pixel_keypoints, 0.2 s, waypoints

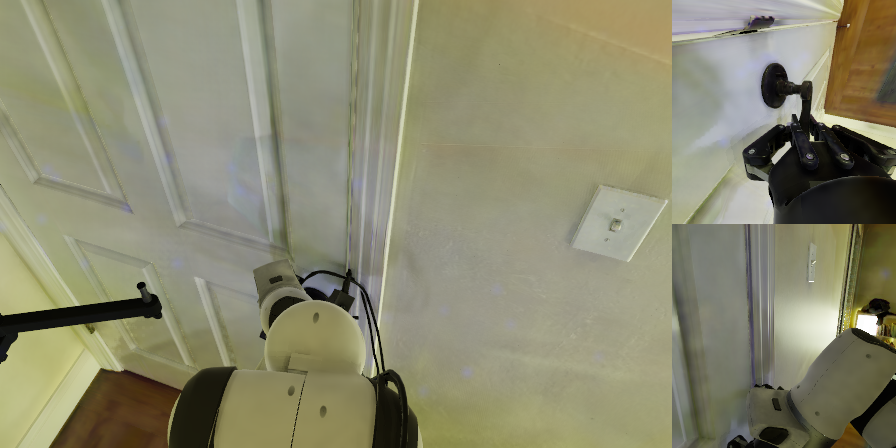R -112 161 1167, -15 6 99, -44 89 -12, 19. Camera 991, 0 -63 -78

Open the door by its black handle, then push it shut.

R445626500450595501434640499
